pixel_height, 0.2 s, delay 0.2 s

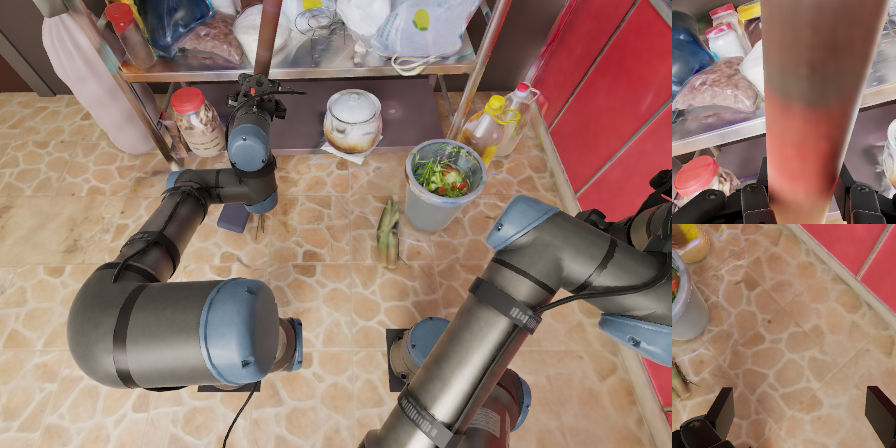R 465 557 269, 28 90 34, 75 2 -66, 87. L -201 602 723, -11 36 93, 95 30 0, 42. Camera 1165, -1 87 50, 100 1 0

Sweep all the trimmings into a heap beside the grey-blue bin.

R605248607500500500501 L230093555501503500460
